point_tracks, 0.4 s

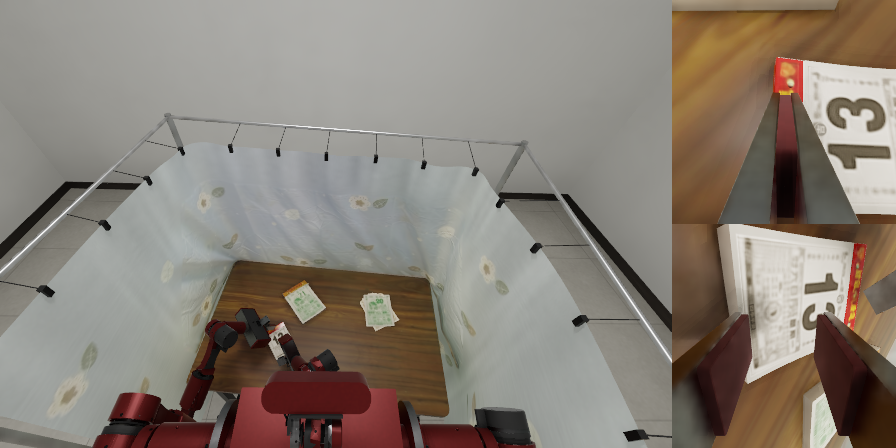R -198 503 1147, -39 13 91, -40 -92 -4, 31. L -272 436 1213, 50 28 82, 58 60 -55, 0. Camera 1236, 3 -69 -72
0: (294.3, 358.8, 1.038)
1: (289.2, 355.5, 1.148)
2: (284.0, 344.0, 1.146)
10: (250.7, 327.5, 1.114)
11: (272.9, 328.8, 1.207)
12: (270.7, 325.1, 1.218)

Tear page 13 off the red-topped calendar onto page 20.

0: (294.8, 360.5, 1.052)
1: (289.7, 357.1, 1.162)
2: (284.7, 346.0, 1.161)
10: (251.3, 328.3, 1.120)
11: (273.4, 329.5, 1.213)
12: (271.2, 325.7, 1.224)
